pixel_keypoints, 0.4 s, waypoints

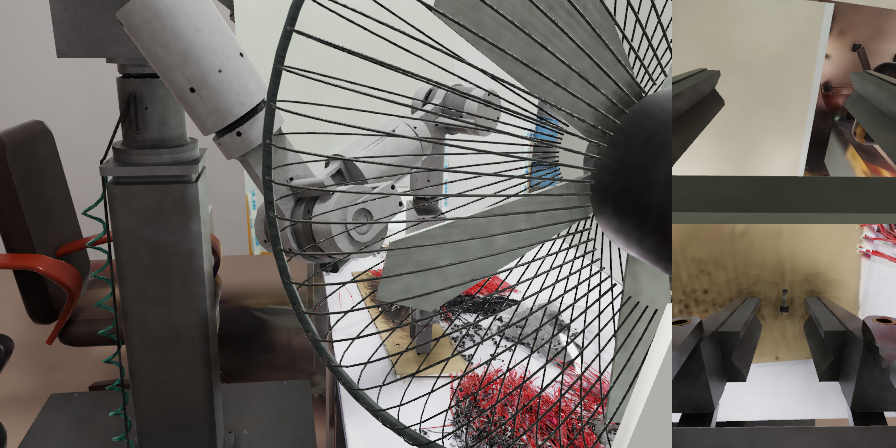R 128 171 909, 1 95 30, 5 30 -95, 28. L 80 -255 1477, -7 94 32, -98 -2 -18, 74. Camera 476, 0 -95 -30

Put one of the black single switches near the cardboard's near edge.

R592572504585668506591693501 L537273500
